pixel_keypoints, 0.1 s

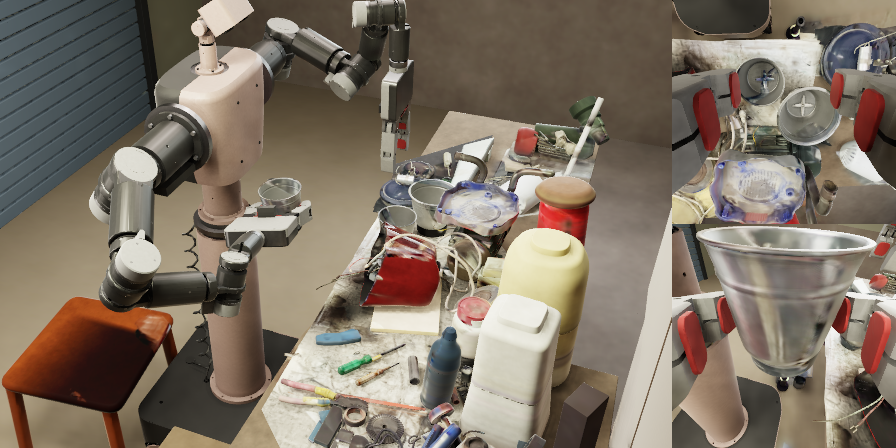R -131 -39 1964, 18 -27 95, 98 0 -19, 90. L 162 -182 2139, 2 79 61, 40 -56 72, 100. Camera 1310, 0 -83 -56

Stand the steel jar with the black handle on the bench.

R444510495438490496477491494 L560343500565385499551416501
